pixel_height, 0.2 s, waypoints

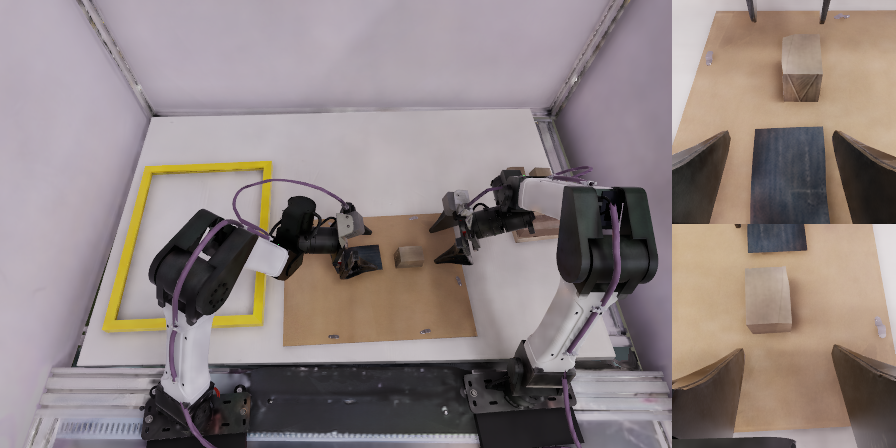R 205 806 424, -89 46 -2, -4 -2 100, 73. L 55 814 417, 97 24 10, 9 3 -100, 85. Camera 856, -2 86 51, 100 3 0

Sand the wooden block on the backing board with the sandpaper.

R426251034498498497501 L368258010495502502499
